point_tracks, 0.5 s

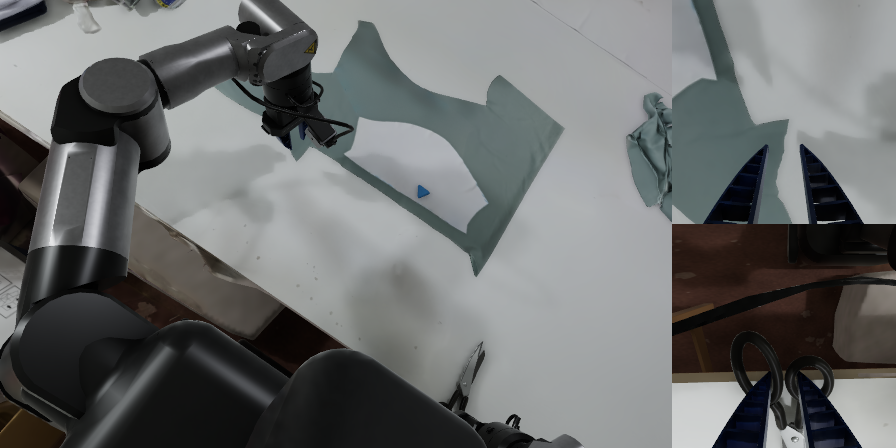R 239 410 844, -19 23 95, -82 -57 -3, 24. L -88 -180 872, -1 41 91, -70 65 -30, 32. Camera 877, 20 -24 -95
0: (484.2, 439.8, 0.730)
1: (461.7, 430.1, 0.845)
2: (444.1, 418.1, 0.844)
10: (289.3, 100.0, 0.763)
11: (285.5, 146.2, 0.864)
12: (303.4, 131.9, 0.880)

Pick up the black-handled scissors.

0: (480.9, 438.6, 0.738)
1: (454.1, 426.1, 0.853)
2: (446.2, 420.8, 0.852)
10: (289.4, 100.0, 0.763)
11: (285.7, 146.1, 0.864)
12: (303.4, 131.9, 0.880)
